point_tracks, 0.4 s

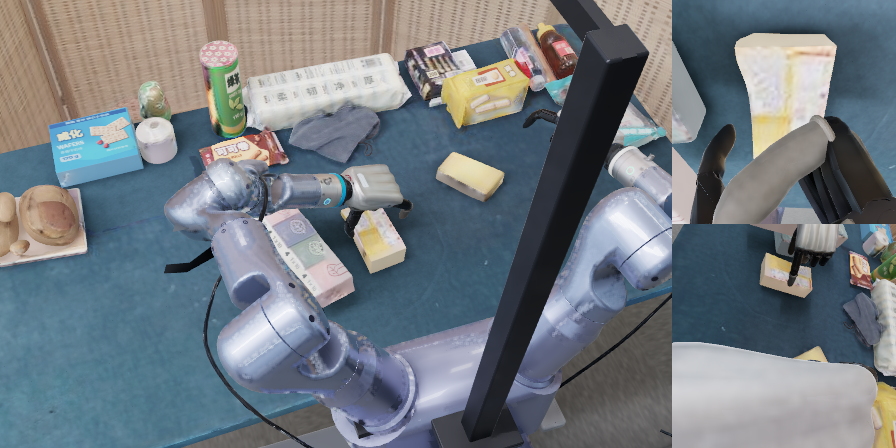R 351 -121 1406, -73 43 52, -40 -90 18, 97, tips -34 77 130, -50 160 130, -43 84 83, -61 79 76, -72 80 61. L 69 0 1485, 11 76 64, 91 -34 25, 91, tips 20 78 134, 31 158 140, 28 76 82, 46 81 73, 59 83 56. Camera 1258, 0 -59 -81
0: (603.0, 119.0, 1.344)
1: (555.2, 183.9, 1.396)
2: (524.8, 124.0, 1.417)
3: (-0.034, 0.077, 0.130)
4: (-0.050, 0.160, 0.130)
5: (-0.043, 0.084, 0.083)
6: (-0.061, 0.079, 0.076)
7: (-0.072, 0.080, 0.061)
10: (368.7, 170.9, 1.409)
11: (401.3, 213.6, 1.499)
12: (346.4, 234.2, 1.472)
13: (0.020, 0.078, 0.134)
14: (0.031, 0.158, 0.140)
15: (0.028, 0.076, 0.082)
16: (0.046, 0.081, 0.073)
17: (0.059, 0.083, 0.056)

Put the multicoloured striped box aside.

10: (341.0, 154.4, 1.351)
11: (377.9, 197.0, 1.445)
12: (319.6, 222.7, 1.412)
13: (0.020, 0.079, 0.134)
